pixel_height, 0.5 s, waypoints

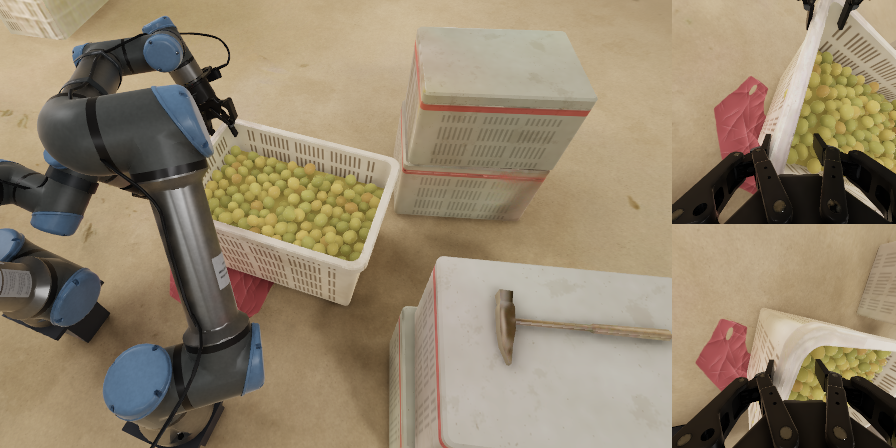R -310 795 861, 38 89 -26, 92 -39 0, 56. L -385 788 646, 36 86 36, 92 -39 1, 58. Camera 1073, 0 82 57, 100 0 0

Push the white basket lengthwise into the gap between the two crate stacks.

R225136277500500500501 L180193285500501499499
